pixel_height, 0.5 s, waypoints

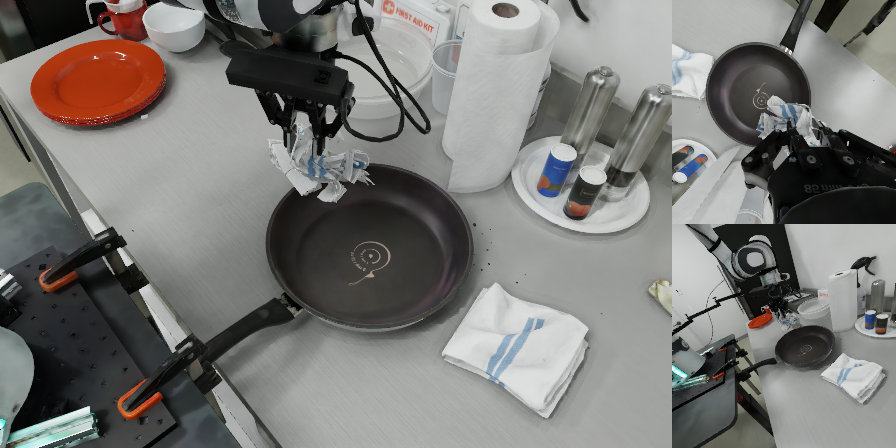R -43 559 596, -4 100 -9, -95 -1 31, 33. Camera 750, 0 78 63, 100 0 0

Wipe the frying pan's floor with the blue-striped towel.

R268121195512502494467
